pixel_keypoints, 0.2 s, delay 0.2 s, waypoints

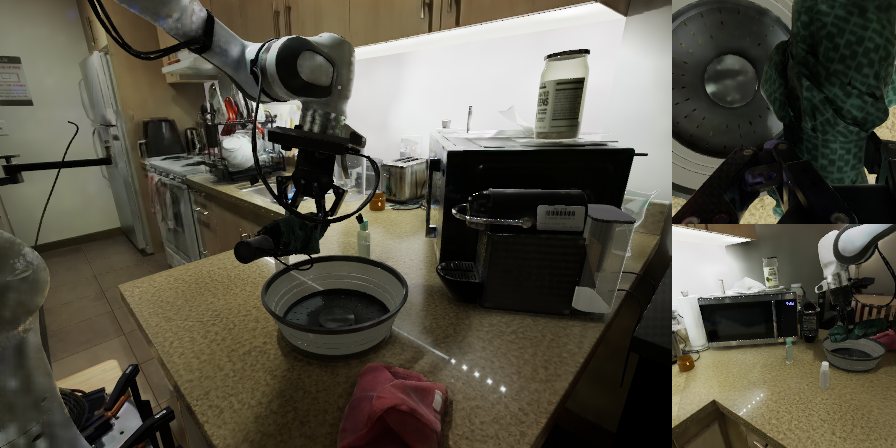R -62 10 668, -18 97 13, -96 -21 21, 48. Camera 400, -4 -94 -33

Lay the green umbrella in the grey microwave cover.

R508438465501535457487530446
